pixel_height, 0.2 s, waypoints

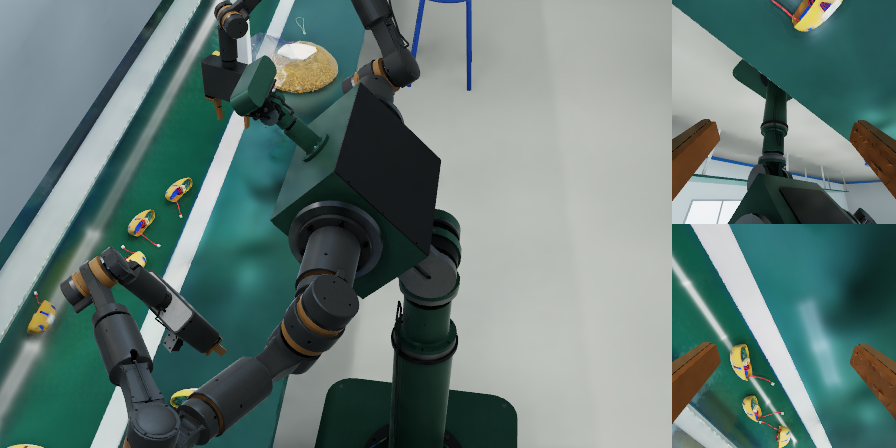R -252 1158 1926, -1 100 0, 87 1 -50, 72. L -225 1129 1140, 39 87 31, -63 1 78, 72. Base. Camera 1331, 0 61 79, 100 0 0

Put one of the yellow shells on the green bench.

R233119173500500500500 L208337202 B507506500
